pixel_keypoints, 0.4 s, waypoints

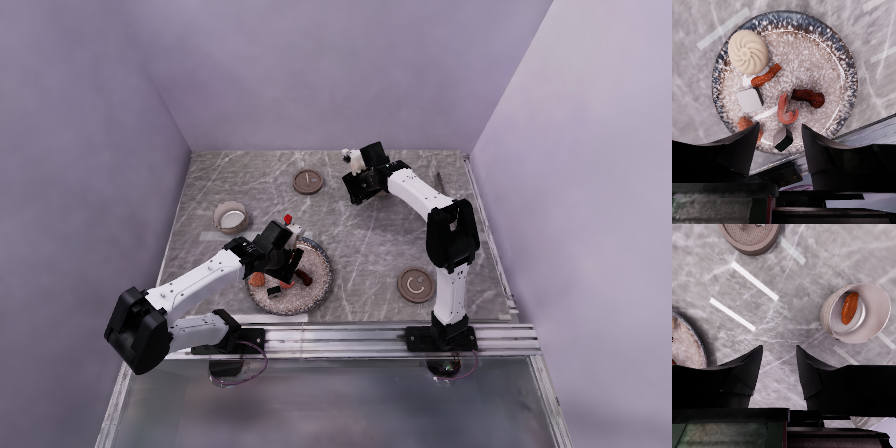R 77 -95 1045, -38 4 92, 78 -52 34, 53. L -163 136 929, 18 13 97, 89 41 -22, 67. Camera 954, 2 -52 -86

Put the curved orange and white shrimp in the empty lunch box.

R541451500516465502530451498 L433585561462597546440569555
